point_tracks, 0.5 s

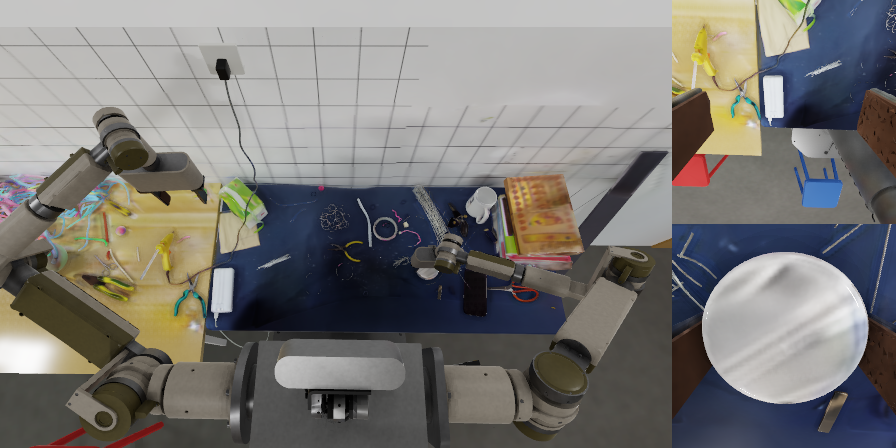R 321 154 1262, 1 37 93, 100 1 -1, 77. L -368 -63 882, 2 36 93, 100 -4 -1, 84. Camera 1260, -1 -37 -93
0: (436.4, 258.6, 1.151)
1: (414.0, 268.0, 1.263)
2: (441.6, 268.3, 1.262)
10: (162.0, 174.2, 0.770)
11: (206.5, 197.2, 0.881)
12: (164.2, 199.0, 0.882)

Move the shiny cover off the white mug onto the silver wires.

0: (436.4, 258.6, 1.150)
1: (412.9, 268.0, 1.263)
2: (442.7, 268.3, 1.261)
10: (160.8, 173.5, 0.769)
11: (205.5, 196.6, 0.880)
12: (163.1, 198.4, 0.881)
